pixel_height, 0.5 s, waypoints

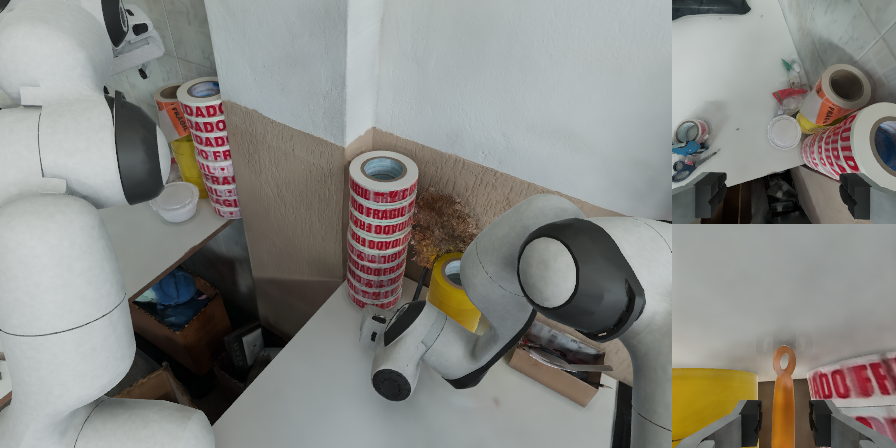R 172 833 620, 26 46 85, -93 -10 34, 32. L -455 384 904, -10 94 33, 76 -14 63, 78. Camera 873, 0 66 75, 100 0 0

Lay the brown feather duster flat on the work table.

R408317042500500500501 L124086480499500500501
